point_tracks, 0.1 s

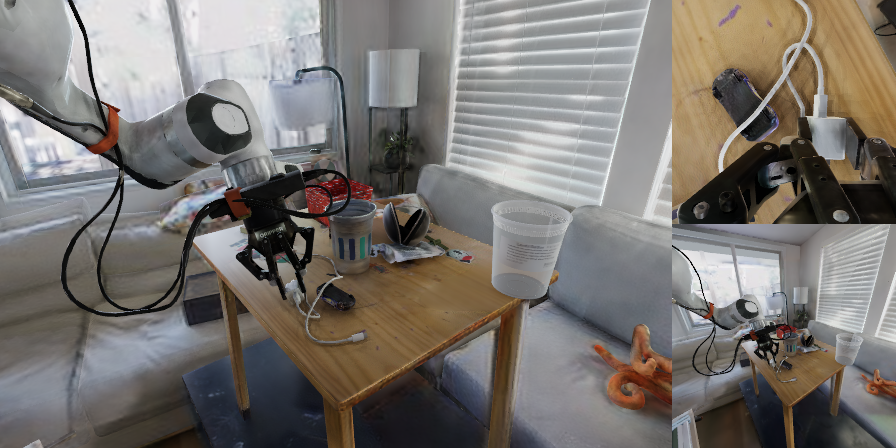R -72 107 643, 34 94 6, -94 34 -1, 30. Camera 367, -3 -92 -38
0: (267.7, 220.8, 0.636)
1: (307.0, 283.1, 0.644)
2: (279.0, 293.3, 0.643)

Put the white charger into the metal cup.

0: (269.5, 222.5, 0.639)
1: (300.0, 287.7, 0.647)
2: (288.8, 291.7, 0.646)
